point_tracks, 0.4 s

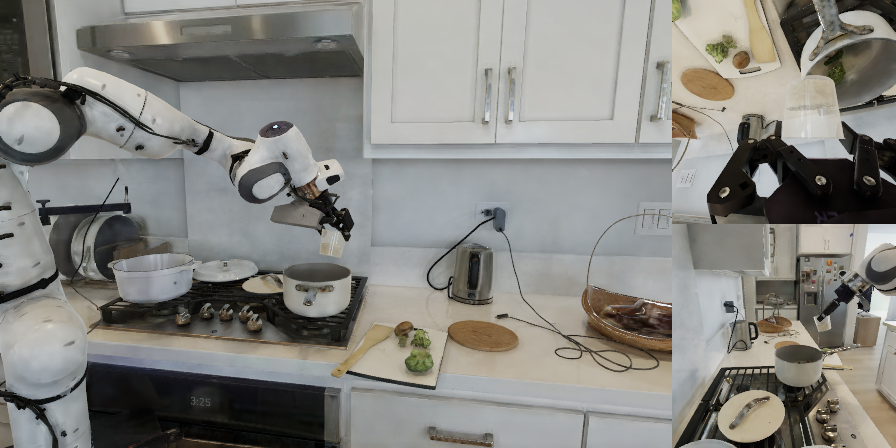R -1 30 1064, 35 66 66, -82 -12 55, 68. Camera 489, 0 -99 -16
0: (317.8, 203.5, 0.984)
1: (349.8, 238.1, 1.039)
2: (321.8, 233.5, 1.088)

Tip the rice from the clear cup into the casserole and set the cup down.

0: (280.9, 193.8, 1.094)
1: (309.7, 231.0, 1.123)
2: (290.5, 226.3, 1.186)
